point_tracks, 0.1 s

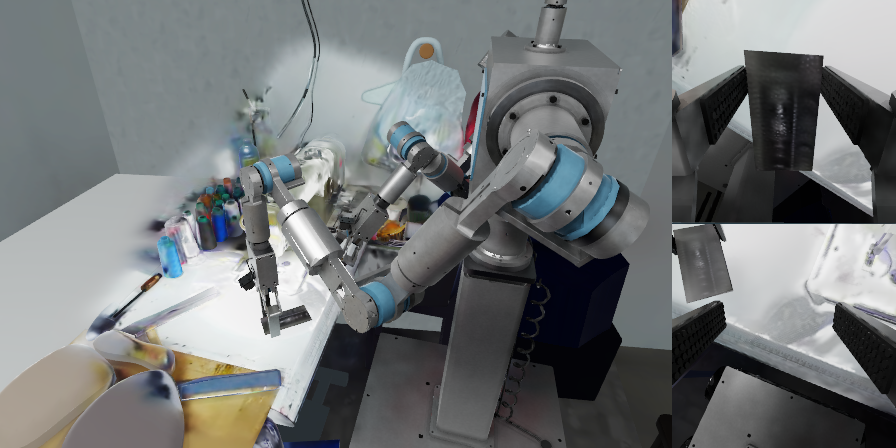R -28 110 1075, -59 72 36, -9 -50 86, 82. L -147 223 998, 3 85 53, -40 -48 78, 56. Camera 754, -1 -86 -52
0: (354.3, 234.0, 1.032)
1: (325.9, 282.2, 1.031)
2: (323.1, 257.4, 1.119)
10: (265.2, 281.5, 0.934)
11: (266.5, 312.2, 1.028)
12: (276.0, 334.1, 0.969)

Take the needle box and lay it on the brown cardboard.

0: (354.2, 233.9, 1.032)
1: (325.8, 282.3, 1.030)
2: (323.0, 257.2, 1.119)
10: (240.4, 313.2, 0.860)
11: (245.0, 350.7, 0.936)
12: (252.7, 360.9, 0.912)
